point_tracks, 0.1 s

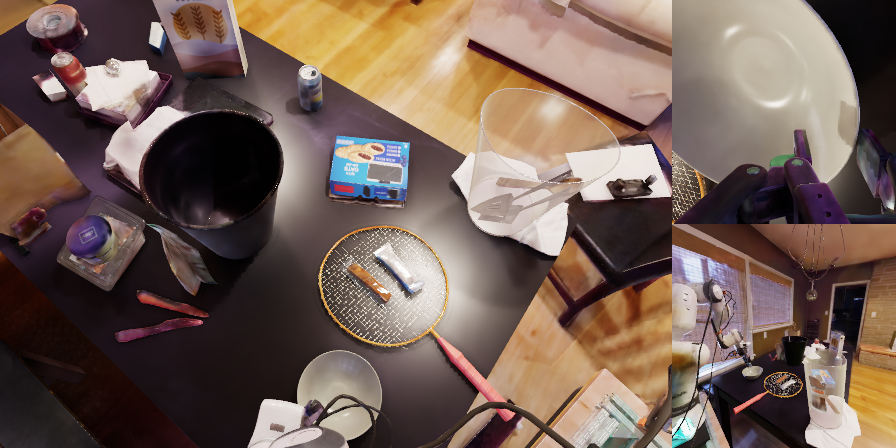R -59 357 815, 16 3 99, -77 63 10, 33. Camera 959, 0 -46 -89
0: (287.7, 442.3, 0.696)
1: (315.7, 404.5, 0.812)
2: (294.5, 420.9, 0.817)

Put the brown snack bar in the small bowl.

0: (295.2, 410.5, 0.671)
1: (321.2, 382.0, 0.788)
2: (299.6, 399.8, 0.789)
